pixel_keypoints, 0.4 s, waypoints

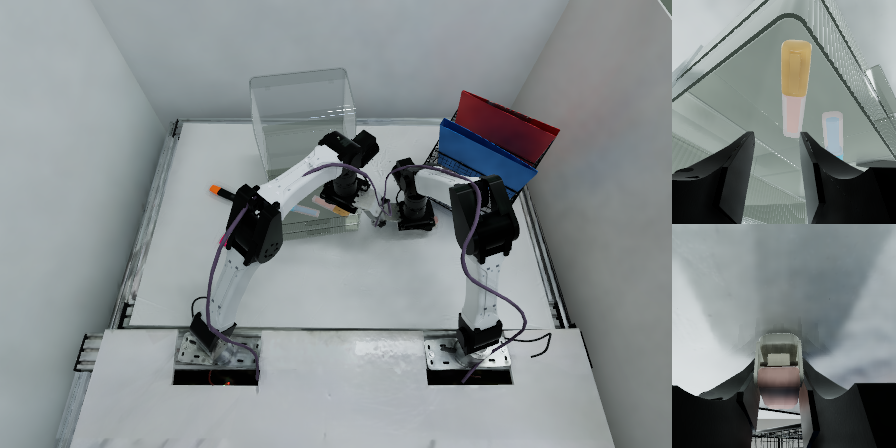R 264 -1 1088, 15 45 88, -10 -88 47, 26. L -4 -76 1008, 5 37 93, -48 82 -30, 35. Camera 965, 0 -48 -88

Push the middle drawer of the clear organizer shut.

R592469500591507502587491498 L487432451489466466492448457
